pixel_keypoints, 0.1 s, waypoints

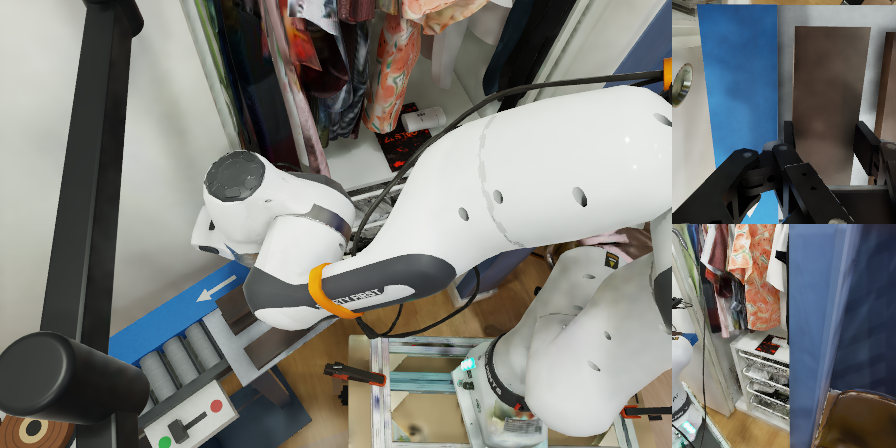R -118 98 803, -2 44 90, 59 73 -35, 45. Camera 968, 0 -45 -89

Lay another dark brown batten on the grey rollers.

R427545496432576488441592505
